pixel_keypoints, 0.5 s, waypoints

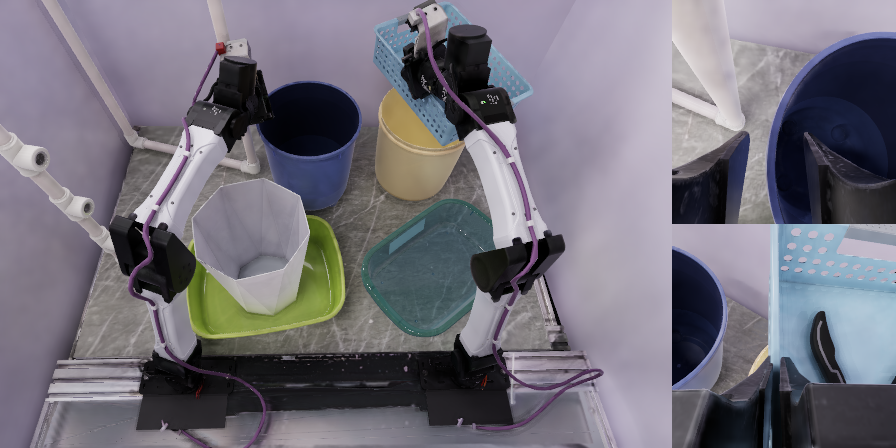R 142 -308 819, -42 -61 67, 86 -50 8, 7. L -182 -261 910, -4 -51 86, 98 -18 -6, 40. Camera 954, 3 -51 -86

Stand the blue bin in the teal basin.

R604308506565278506574270506 L410342494428310489405317489
